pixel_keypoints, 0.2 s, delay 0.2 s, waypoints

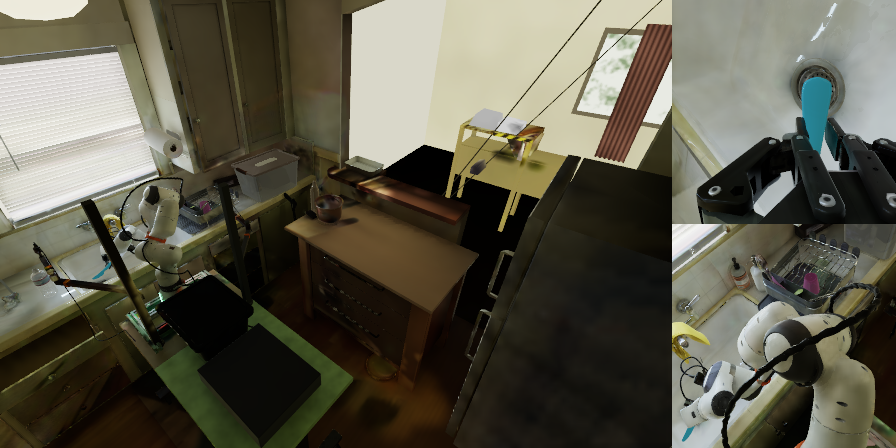R -1450 267 2170, -64 58 51, 75 61 24, 19. Camera 1621, 0 -82 -57

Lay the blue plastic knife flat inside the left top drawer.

R279545463265562444268566442
